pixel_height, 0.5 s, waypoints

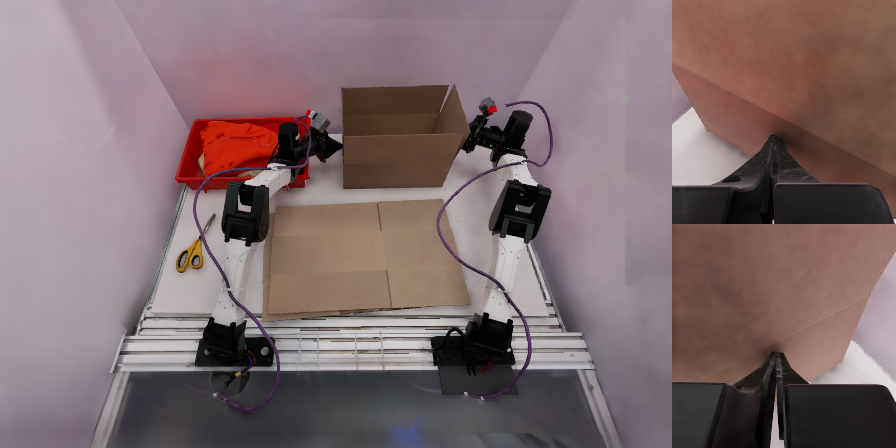R 357 731 764, -86 5 50, 51 4 86, 0. L -8 752 753, 86 9 50, 51 -7 -86, 0. Camera 855, -2 86 51, 100 2 0

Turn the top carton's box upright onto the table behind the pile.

R454139110501504499500 L333142108506494501500
